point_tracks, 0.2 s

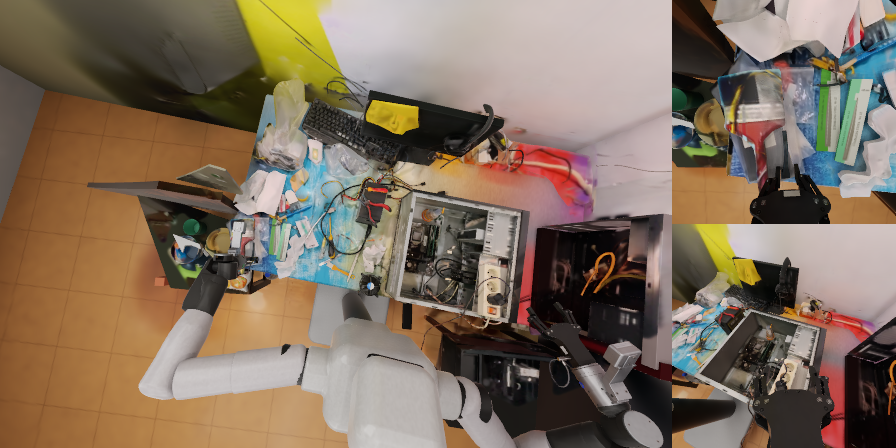R 581 239 680, -15 -74 65, 99 -17 3, 70. L -366 151 1064, 0 6 100, 100 3 0, 24. Camera 1111, 0 -10 -100
0: (579.6, 357.5, 0.601)
1: (529.5, 313.0, 0.679)
2: (560.7, 307.1, 0.681)
10: (241.3, 261.1, 0.944)
11: (257.0, 258.8, 1.064)
12: (246.8, 258.5, 1.064)

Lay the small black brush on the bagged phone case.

10: (237.6, 261.2, 0.911)
11: (254.2, 258.5, 1.031)
12: (243.6, 258.2, 1.031)
